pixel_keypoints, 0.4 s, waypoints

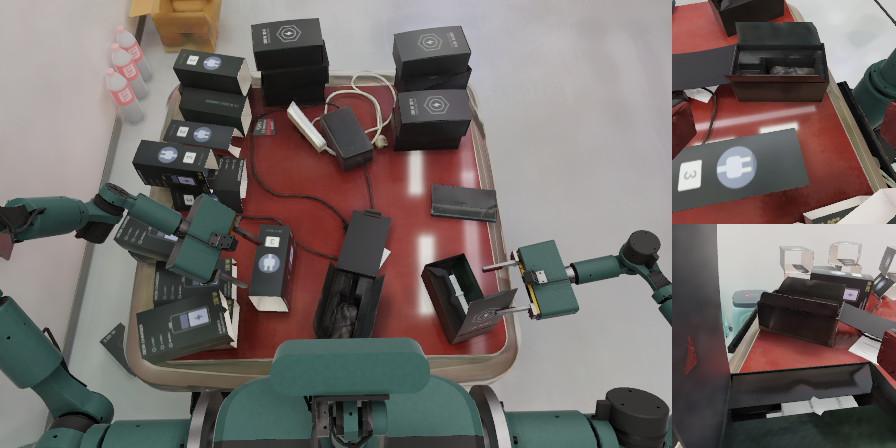R 335 139 1063, -97 22 10, -16 -89 42, 86. L -175 76 1013, 75 46 48, -25 86 -44, 86. Camera 1183, -1 -46 -89

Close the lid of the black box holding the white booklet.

R715575494659620508652547513 L361517500405595499422520501
